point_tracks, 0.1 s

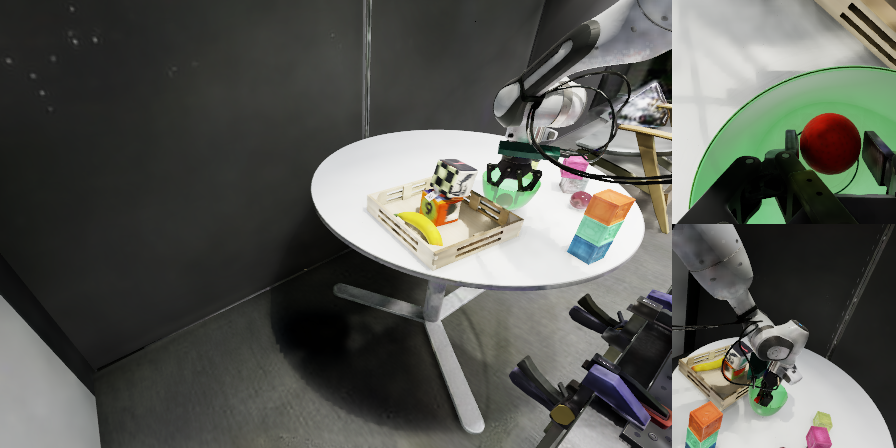R 489 -73 934, -2 89 46, -90 -22 37, 52. Camera 525, -4 -82 -57
0: (517.0, 157.9, 0.879)
1: (519.1, 201.1, 0.921)
2: (491.8, 196.4, 0.948)

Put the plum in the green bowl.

0: (520.2, 148.9, 0.867)
1: (522.2, 193.2, 0.908)
2: (494.4, 188.6, 0.935)
